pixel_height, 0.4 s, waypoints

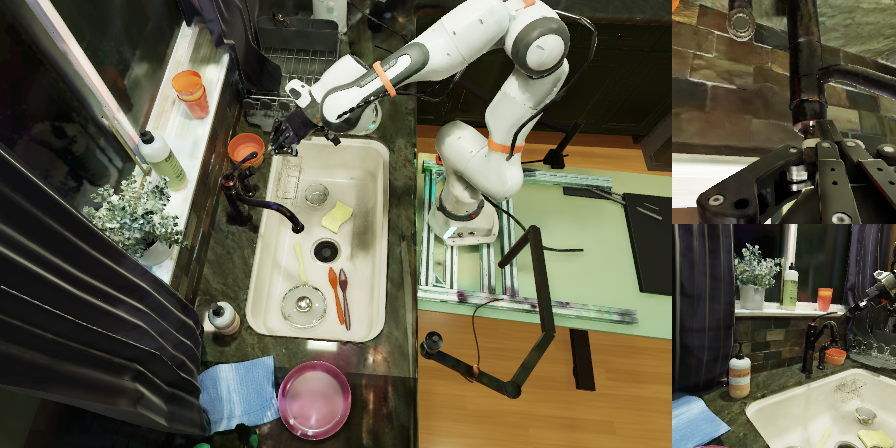R -195 947 694, -72 64 -28, 35 -2 -94, 0. Camera 1221, -1 89 45, 100 1 0

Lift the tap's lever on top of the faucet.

R254153292502500500499
